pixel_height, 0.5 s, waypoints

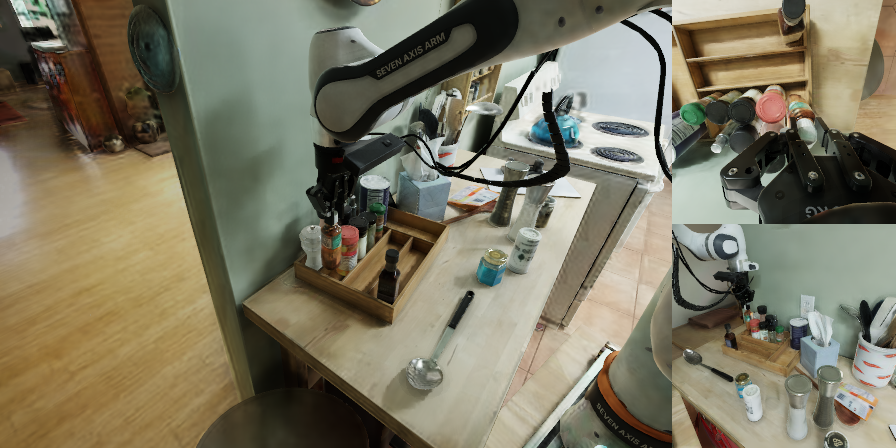R -2 397 611, 0 100 1, -65 1 -76, 29. Camera 592, 0 56 83, 100 0 0

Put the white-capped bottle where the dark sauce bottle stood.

R335213205498501499471
